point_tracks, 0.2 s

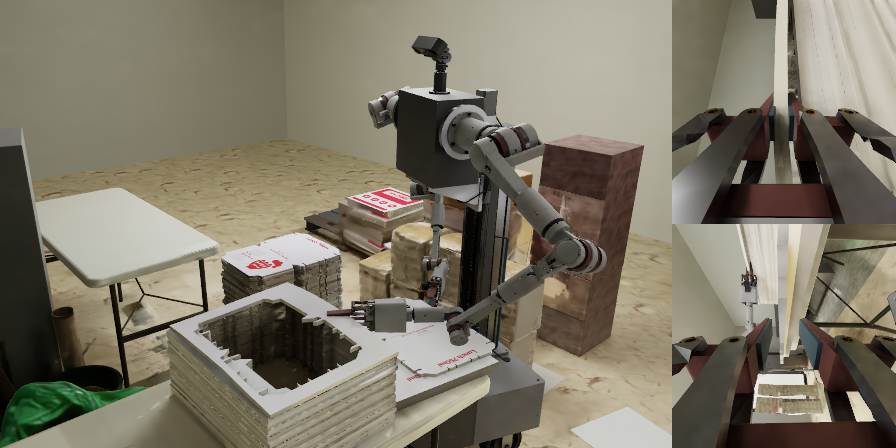R 318 259 2041, -31 33 -89, -1 94 35, 31. L -8 241 1579, -100 2 2, 3 94 33, 9. Camera 973, 0 -94 -34
0: (436.4, 286.1, 2.148)
1: (431.0, 294.3, 2.033)
2: (430.0, 307.8, 2.050)
10: (379.1, 315.8, 1.577)
11: (333.0, 321.6, 1.584)
12: (332.7, 311.7, 1.574)

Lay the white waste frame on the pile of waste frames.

0: (436.4, 286.2, 2.148)
1: (431.0, 294.2, 2.032)
2: (430.0, 308.0, 2.050)
10: (378.6, 314.1, 1.575)
11: (333.0, 325.0, 1.588)
12: (331.7, 307.6, 1.569)
